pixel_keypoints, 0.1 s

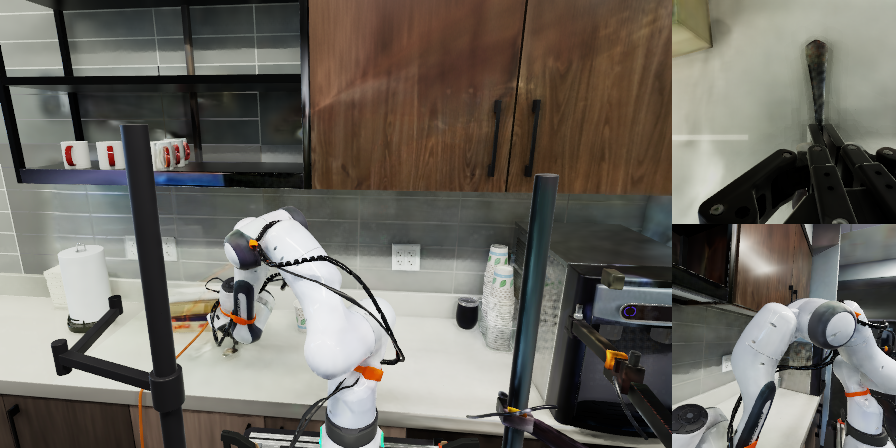R -374 437 1498, -13 72 68, 97 22 -4, 7. Camera 827, 0 -97 -26

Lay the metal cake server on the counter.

R401641494400666494404668495
